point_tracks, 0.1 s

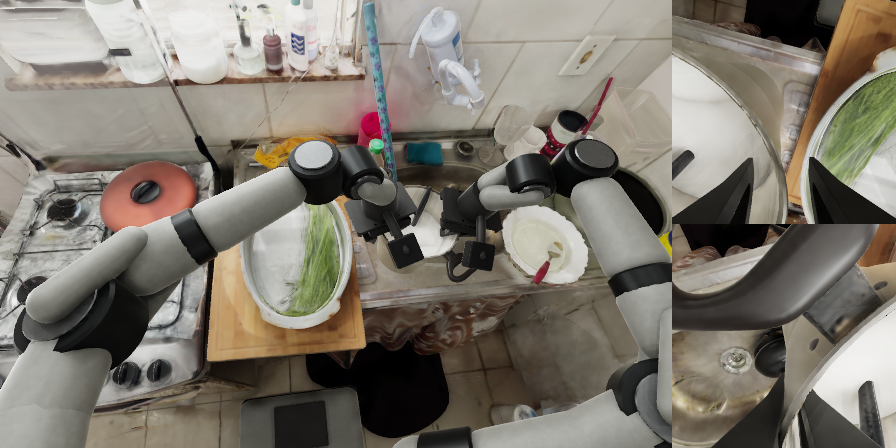R 210 14 633, -22 46 86, -97 -18 -15, 6. L 83 19 602, 14 52 84, -93 37 -7, 34. Camera 799, 6 -47 -88
0: (483.3, 198.9, 0.529)
1: (451.8, 232.7, 0.635)
2: (439.4, 230.3, 0.631)
10: (379.1, 195.2, 0.501)
11: (367.7, 239.8, 0.600)
12: (395.1, 228.8, 0.604)

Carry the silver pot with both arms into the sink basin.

0: (484.5, 199.9, 0.530)
1: (451.0, 233.1, 0.635)
2: (441.4, 231.0, 0.632)
10: (369.6, 176.2, 0.455)
11: (358.6, 228.0, 0.554)
12: (389.0, 216.0, 0.558)
